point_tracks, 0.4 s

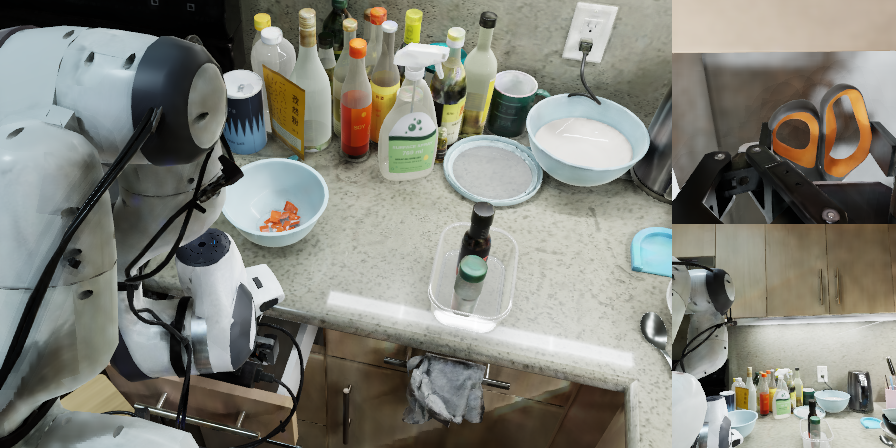R -159 227 1140, 3 59 81, -97 -18 17, 71. Camera 899, 0 -68 -74
0: (229.9, 326.2, 1.043)
1: (267.1, 365.9, 1.132)
2: (215.4, 354.1, 1.147)

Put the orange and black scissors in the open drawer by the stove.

0: (230.8, 336.6, 1.060)
1: (256.3, 370.9, 1.154)
2: (227.8, 364.5, 1.162)
